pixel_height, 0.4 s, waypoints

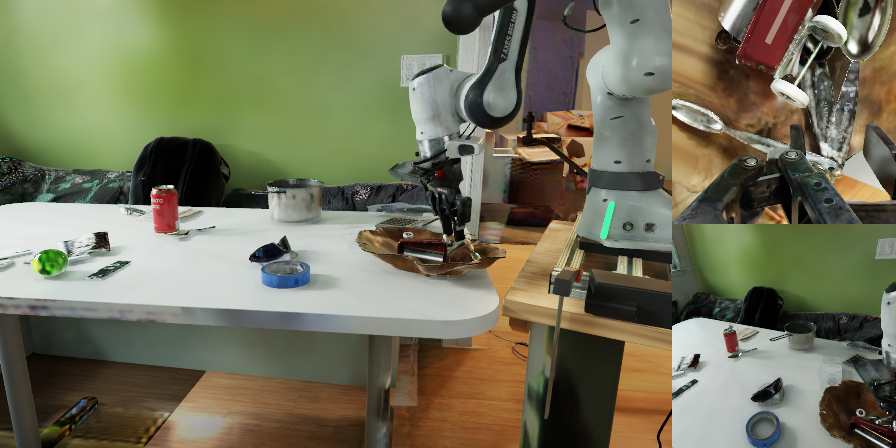R 253 289 1024, 21 98 4, -32 3 95, 43. Camera 352, 0 25 97, 100 0 0

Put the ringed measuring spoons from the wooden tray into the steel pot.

R451244040499500502499
